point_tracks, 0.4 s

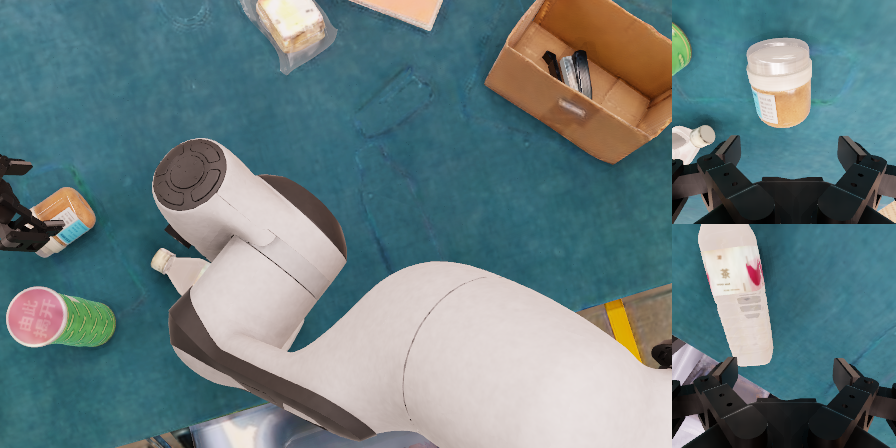R -75 61 944, 15 32 94, 59 -79 17, 85. L -386 -35 979, 36 -3 93, -53 -83 17, 85. Camera 1077, 0 -17 -98
0: (251.8, 244.7, 0.832)
1: (251.1, 306.2, 0.935)
2: (301.4, 239.5, 0.953)
10: (-34.9, 197.4, 0.867)
11: (22.0, 164.6, 0.988)
12: (59.2, 230.6, 0.970)

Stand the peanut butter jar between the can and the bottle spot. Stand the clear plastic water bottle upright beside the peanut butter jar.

0: (202.9, 265.2, 0.849)
1: (212.9, 321.9, 0.954)
2: (256.8, 251.8, 0.970)
10: (-22.3, 201.8, 0.861)
11: (20.1, 174.1, 0.986)
12: (62.1, 238.4, 0.970)
